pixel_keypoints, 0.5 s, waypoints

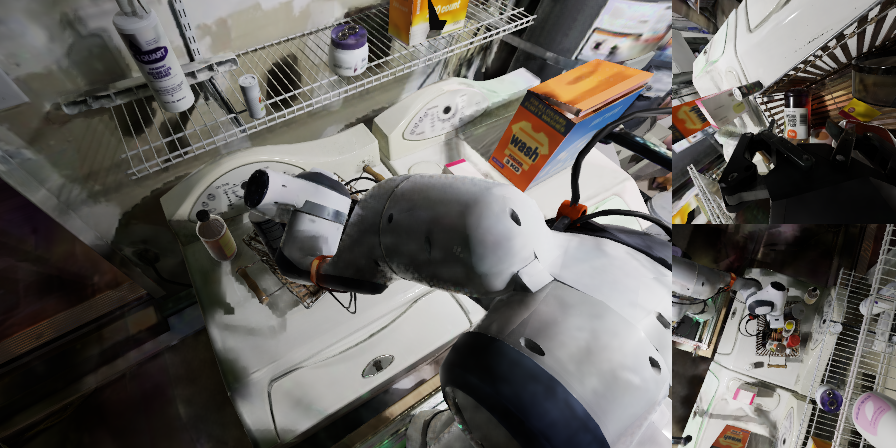R 34 2 838, 50 18 85, -83 39 40, 82. Camera 825, 0 -54 -84

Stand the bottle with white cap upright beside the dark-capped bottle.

R504496591540498585510517578
